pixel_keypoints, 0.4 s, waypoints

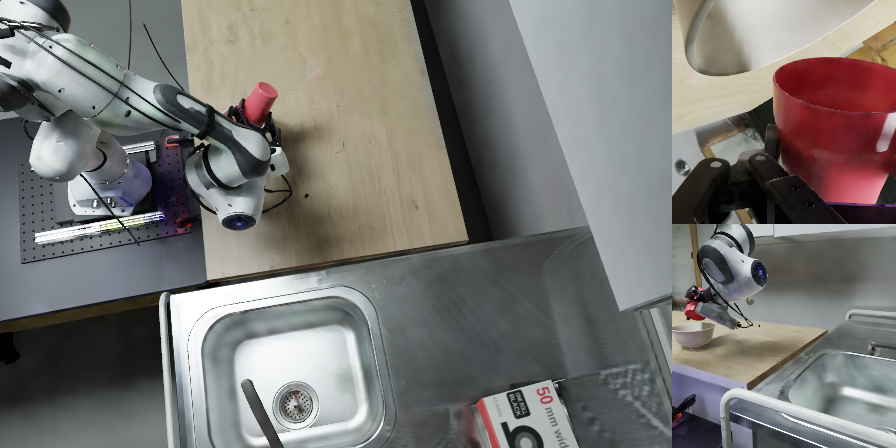R -193 -274 1350, 1 -80 61, -83 -34 -44, 67. Camera 1342, 0 -31 -95

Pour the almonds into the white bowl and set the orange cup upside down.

R409382503424337498407325513
